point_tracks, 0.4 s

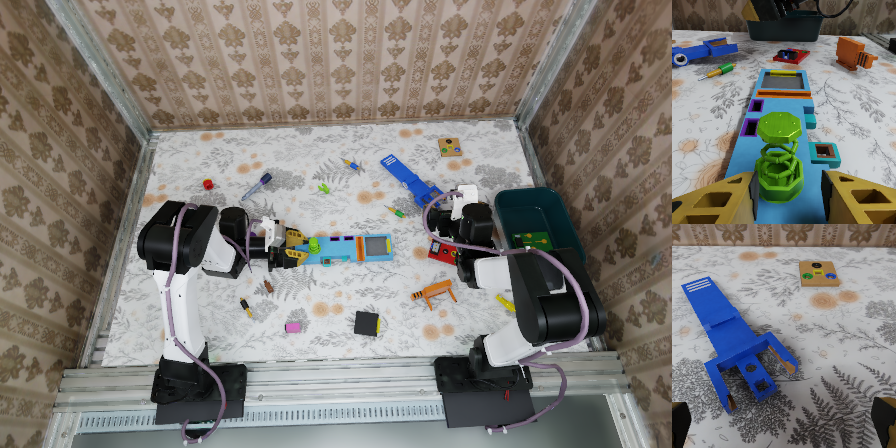R 284 -43 994, -2 -58 82, 100 -6 -2, 93. L -79 60 1000, 99 1 11, 5 84 -55, 33. Camera 939, -2 -49 -87
0: (464.7, 235.7, 0.896)
1: (428.1, 207.9, 0.995)
2: (474.1, 205.1, 0.993)
10: (255.2, 247.9, 0.987)
11: (304.4, 257.7, 0.986)
12: (304.2, 239.0, 1.015)

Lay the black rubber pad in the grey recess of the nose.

0: (464.7, 235.6, 0.896)
1: (428.2, 207.8, 0.995)
2: (474.1, 205.1, 0.993)
10: (249.1, 244.1, 0.977)
11: (298.9, 253.3, 0.976)
12: (298.7, 234.1, 1.002)
